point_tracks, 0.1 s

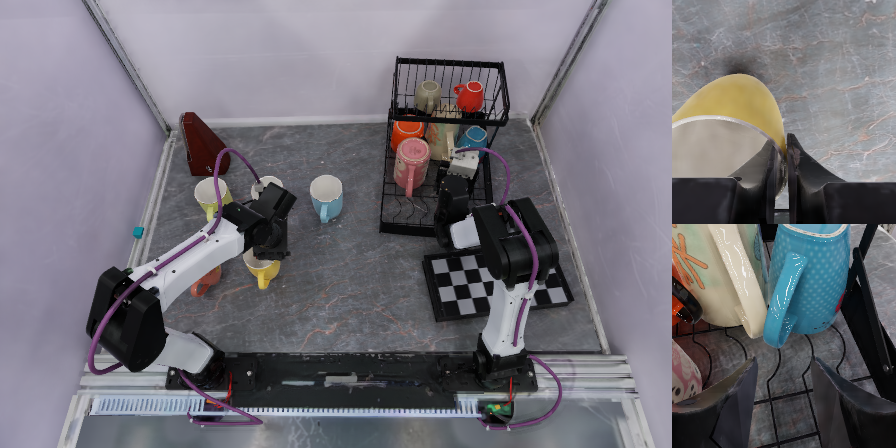R 315 -134 1067, 33 -75 57, 95 25 -21, 42. L -137 72 959, 5 13 99, 100 -2 -5, 7. Camera 965, -5 -49 -87
0: (448.6, 206.3, 0.998)
1: (444.4, 170.3, 1.073)
2: (468.3, 175.5, 1.060)
10: (266.3, 251.3, 0.840)
11: (283.3, 254.5, 0.958)
12: (272.0, 254.7, 0.959)

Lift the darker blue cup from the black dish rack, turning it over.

0: (450.0, 206.4, 1.002)
1: (447.0, 171.2, 1.078)
2: (470.2, 176.8, 1.065)
10: (265.4, 252.1, 0.838)
11: (280.6, 255.8, 0.956)
12: (272.1, 255.9, 0.957)
